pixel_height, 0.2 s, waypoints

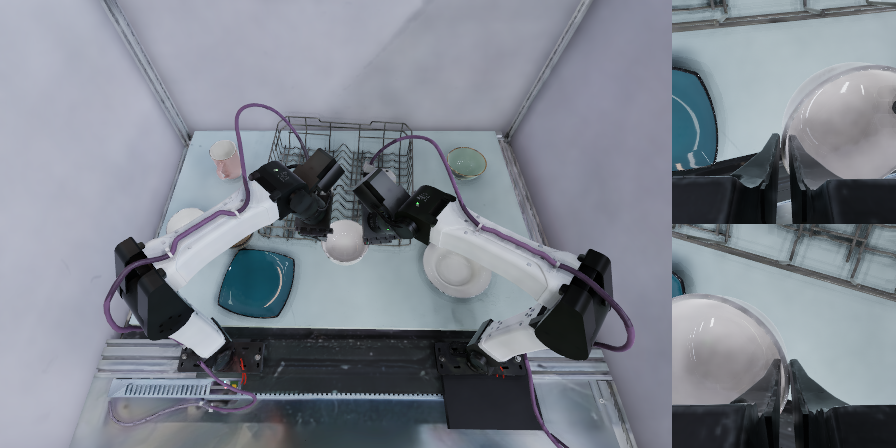R 57 668 360, -25 84 48, 97 19 17, 5. L -46 658 359, 20 93 32, 97 -15 -17, 4. Camera 855, -2 86 51, 100 2 0

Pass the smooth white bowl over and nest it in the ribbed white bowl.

R366235188501500501537 L323235198500501499496
